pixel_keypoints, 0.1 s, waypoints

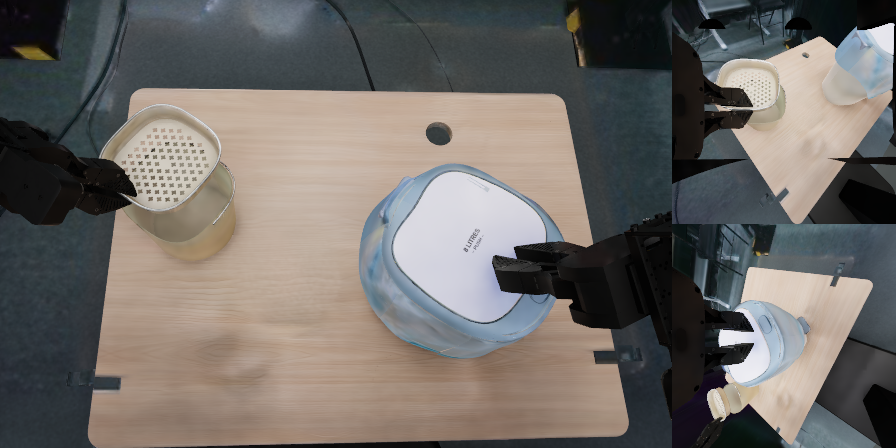R 200 44 600, -27 -3 96, -91 35 -25, 24. L -277 -41 692, 34 12 93, -56 83 9, 7. Camera 838, 5 -34 -94

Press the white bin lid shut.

R757576501695547502660570500 L208424501282464501290444502
